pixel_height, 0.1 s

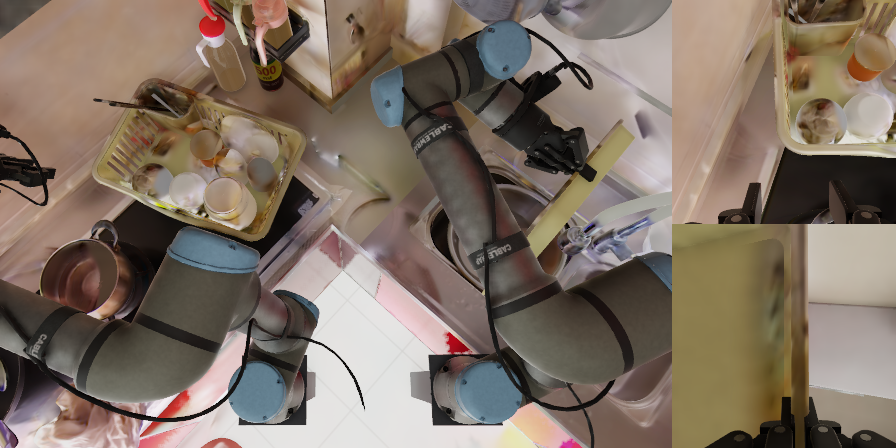R 399 762 328, 80 30 -52, 29 -95 -11, 8. L -626 843 392, 16 91 39, 93 0 -37, 49. Camera 1218, -4 95 30, 100 4 0

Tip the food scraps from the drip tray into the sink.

R578169455496499495492 L039169375
